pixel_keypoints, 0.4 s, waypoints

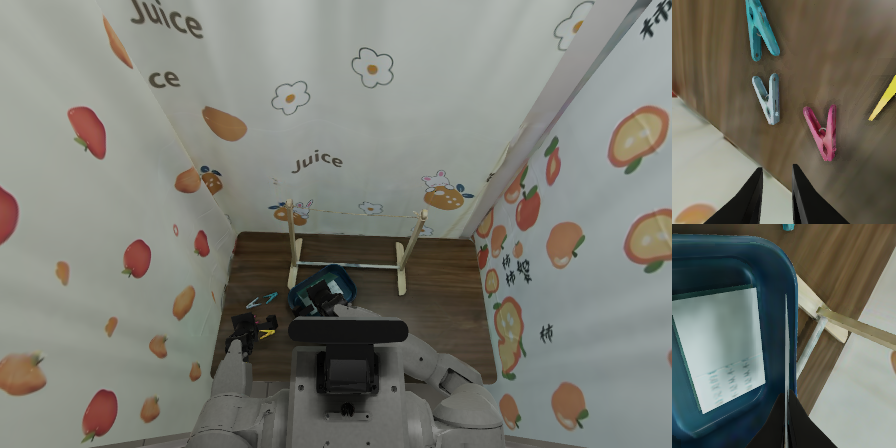R -72 233 1184, -34 -5 94, -43 -88 -21, 2. L -306 332 1200, -13 -11 99, 21 97 13, 18. Camera 1304, -1 -47 -88

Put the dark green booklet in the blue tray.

R489615503481603503479600505 L408662499414651500411632499
